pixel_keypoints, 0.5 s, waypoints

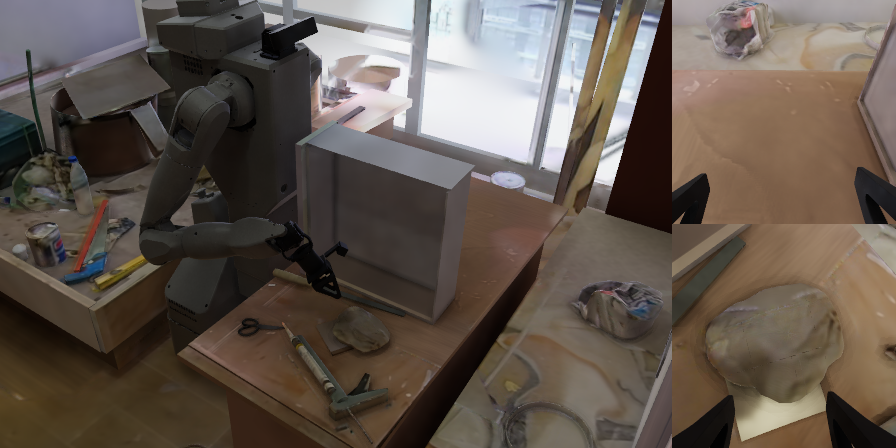R -2 185 1787, 60 72 34, 13 33 -94, 56. L 268 -11 2083, 77 60 -22, -56 47 -68, 89. Camera 1299, 0 -83 -56

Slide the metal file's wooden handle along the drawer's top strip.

R479548500487582514505586534 L554462499574506501589484497
